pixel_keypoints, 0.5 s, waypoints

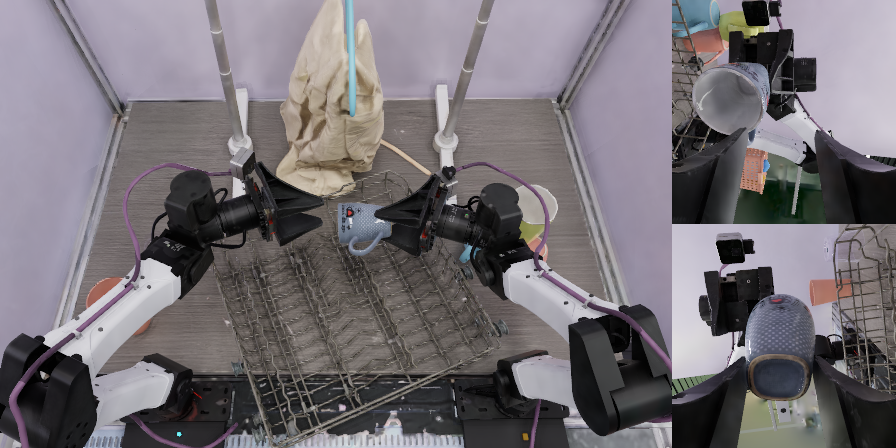R 82 -4 847, -93 -27 27, 6 59 81, 53. L -37 -22 801, 91 -31 26, 5 -55 -83, 57. Camera 977, -2 -49 -87

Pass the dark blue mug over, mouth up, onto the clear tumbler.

R618520484550480496548495460 L405508490477449489476486487
